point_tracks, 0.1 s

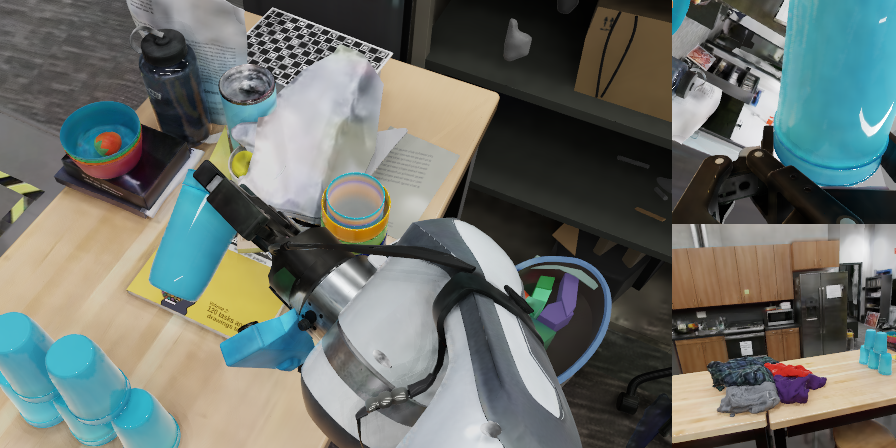R -115 -42 685, -68 -62 40, -32 -24 -92, 74. Camera 910, 0 -58 -82
0: (300.0, 258.7, 0.638)
1: (242.6, 195.4, 0.728)
2: (198.1, 167.7, 0.642)

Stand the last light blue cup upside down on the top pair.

0: (262.6, 270.2, 0.614)
1: (200.5, 213.8, 0.702)
2: (170.1, 177.9, 0.638)
